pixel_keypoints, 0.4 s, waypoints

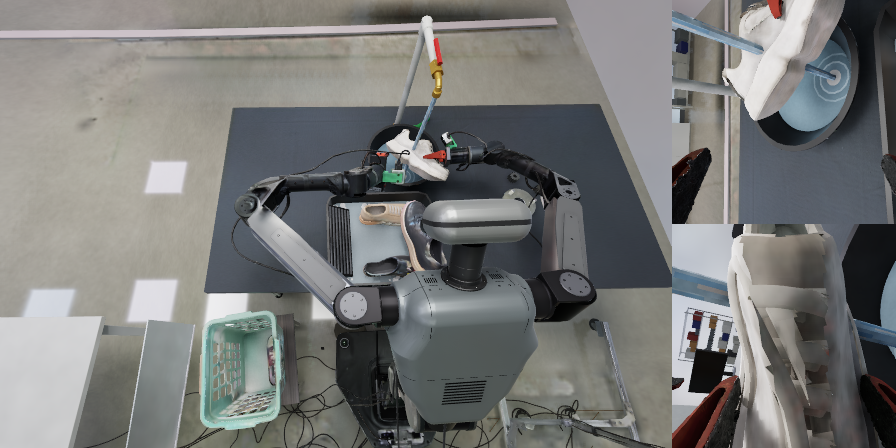R 344 -241 1141, -97 5 25, 25 3 97, 60. L 160 -181 1000, 48 -32 82, -3 92 38, 91. Camera 1166, 0 -36 -93

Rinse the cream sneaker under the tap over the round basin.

R623400498590402513590407479 L534429500547445502549391498
